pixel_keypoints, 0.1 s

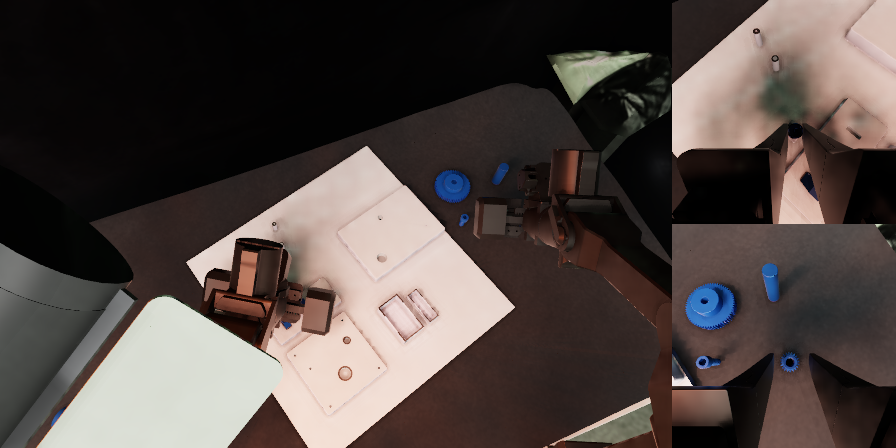R 305 -14 806, 3 -12 99, 100 4 -2, 32. L -88 103 771, 11 -11 99, 98 18 -9, 10. Camera 778, -1 -42 -91

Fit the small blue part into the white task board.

R715501500670487500699489500 L424631499458602499431593500
